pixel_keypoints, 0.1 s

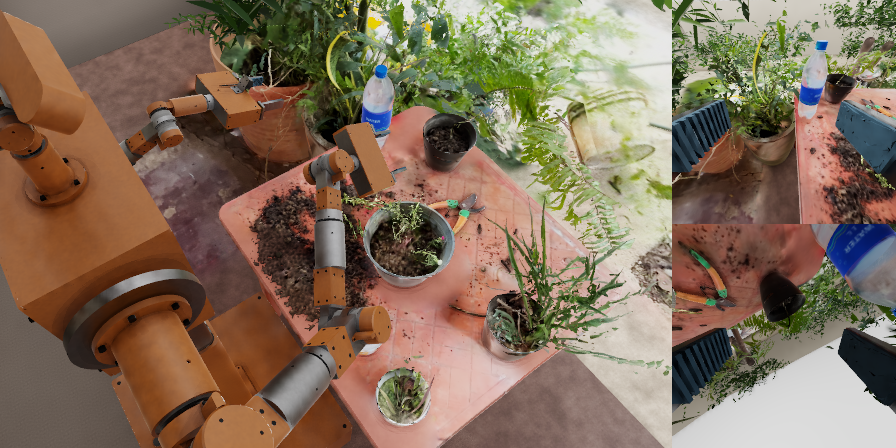R 136 -174 1221, 62 -25 74, -39 -92 2, 88. L -172 -333 1274, 76 -29 58, 59 69 -42, 88. Camera 1189, 0 -53 -85

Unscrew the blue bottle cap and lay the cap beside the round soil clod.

R527405500563422500548365500 L391315500444323500421286500
